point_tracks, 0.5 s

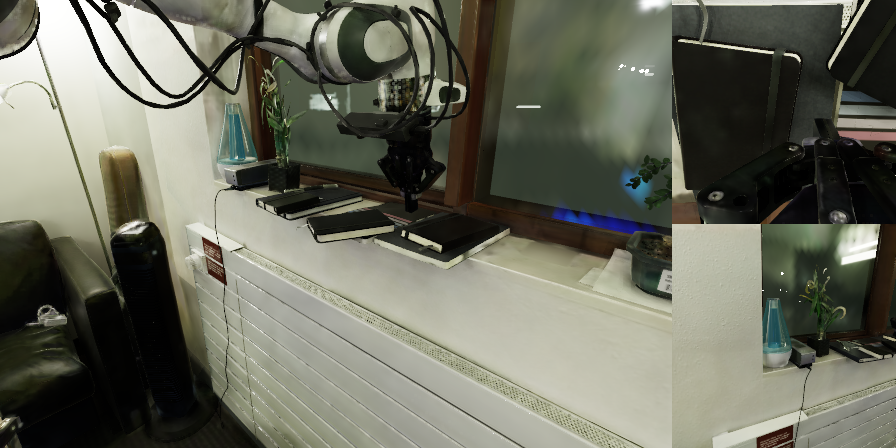R 135 -35 646, 13 89 44, -66 -25 70, 0. Camera 250, -2 -94 -34
0: (408.6, 137.8, 0.593)
1: (416.0, 205.8, 0.639)
2: (406.8, 203.3, 0.653)

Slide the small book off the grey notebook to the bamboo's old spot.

0: (413.3, 156.7, 0.600)
1: (421.2, 223.1, 0.643)
2: (412.8, 220.1, 0.658)
